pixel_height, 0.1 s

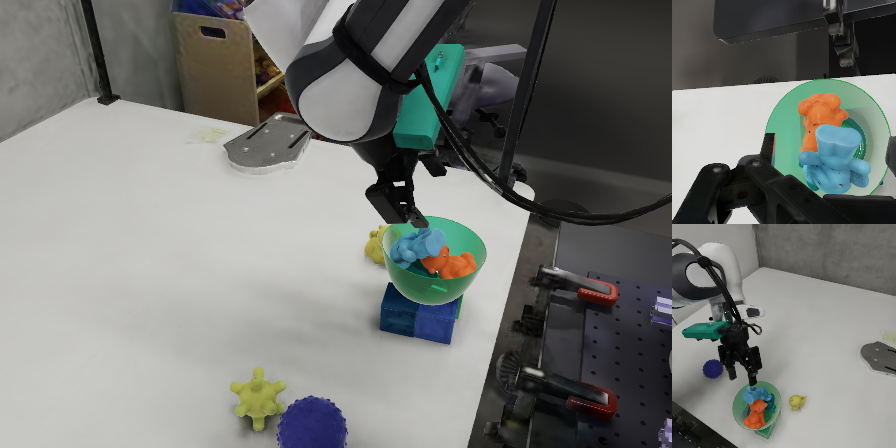R 124 403 607, 56 82 15, -35 40 -85, 81. Camera 640, 0 59 81, 100 0 0

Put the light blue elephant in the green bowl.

R432185261501502499507
